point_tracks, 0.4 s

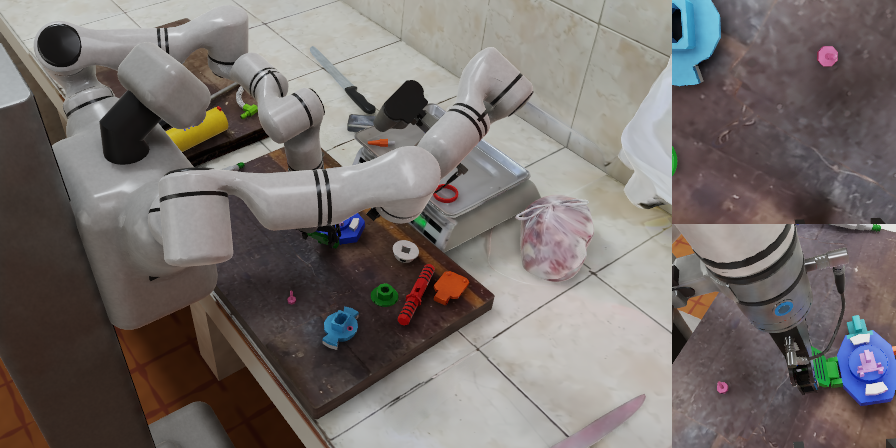R 80 -37 1189, -43 46 77, 50 -59 64, 58. L -32 23 1313, 9 57 82, -90 -30 30, 50. Camera 1010, 0 -73 -68
0: (419.9, 164.9, 1.096)
1: (372.1, 215.6, 1.164)
2: (392.9, 189.4, 1.214)
10: (311.3, 198.0, 1.215)
11: (302.2, 230.7, 1.324)
12: (335.5, 242.0, 1.303)

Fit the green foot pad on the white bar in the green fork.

0: (419.8, 164.9, 1.096)
1: (371.9, 215.8, 1.164)
2: (392.9, 189.3, 1.214)
10: (308.0, 206.7, 1.215)
11: (300.3, 239.0, 1.323)
12: (332.2, 249.8, 1.303)
